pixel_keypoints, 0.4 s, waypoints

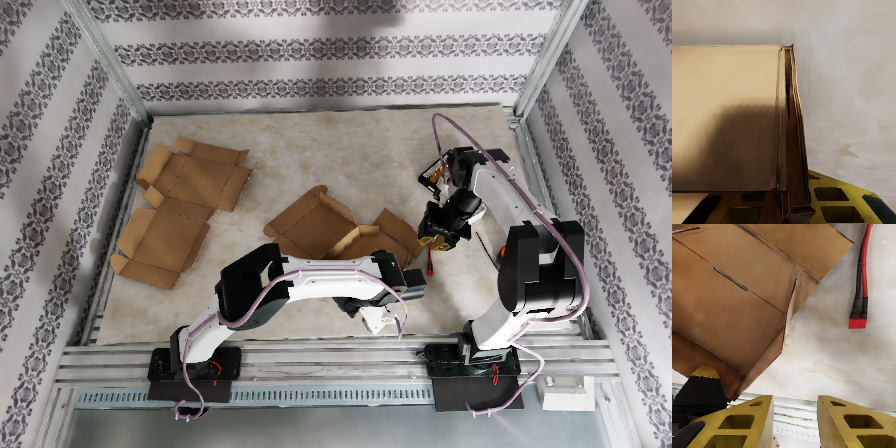R 209 44 907, -34 61 71, 92 37 12, 20. L 23 160 941, -30 17 94, -71 62 -34, 5. Camera 936, -2 -49 -87

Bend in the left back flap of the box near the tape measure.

R609454520575506513587507521 L528601500507607501512599499
